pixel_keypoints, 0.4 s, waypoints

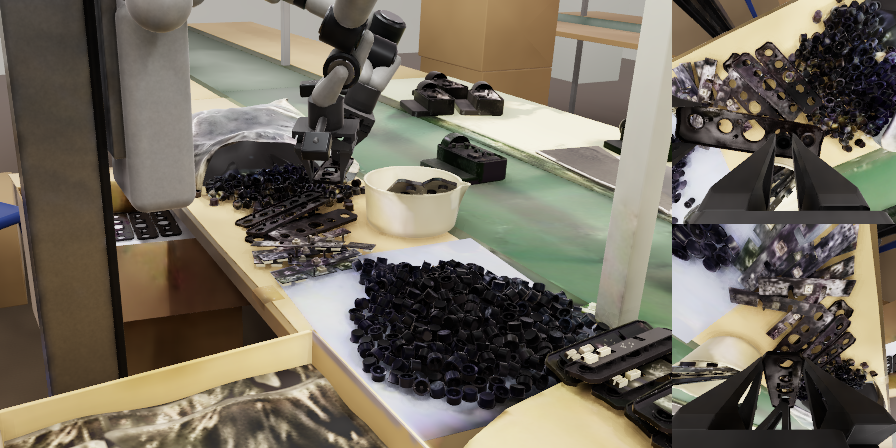R -15 -81 1272, 1 88 48, -99 -6 14, 48. L 2 -130 1378, -39 86 31, -2 -35 94, 20. Camera 493, 2 -94 -35

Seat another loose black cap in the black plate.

R490327500506430501476427499 L528305500502393495501398504
